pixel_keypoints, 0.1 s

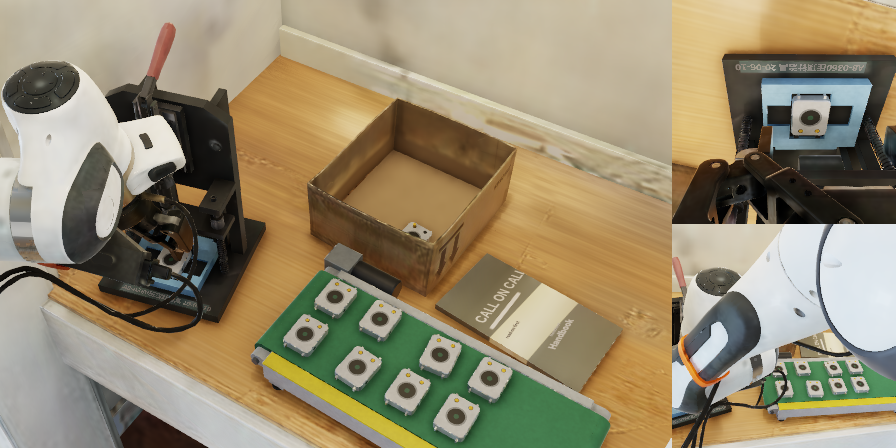R -234 27 1042, 7 44 90, -96 -22 19, 81. Camera 899, 0 -67 -74

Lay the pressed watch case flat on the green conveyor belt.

R301479542366554538292525539
